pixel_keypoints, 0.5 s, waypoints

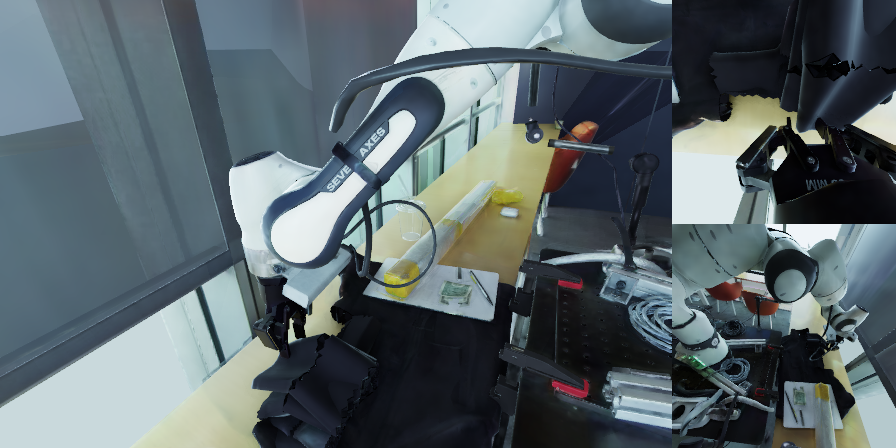R -79 219 600, 12 92 38, -46 39 -80, 46. Camera 515, -9 -91 -41

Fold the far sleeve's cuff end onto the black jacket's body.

R445599489466664487447699495
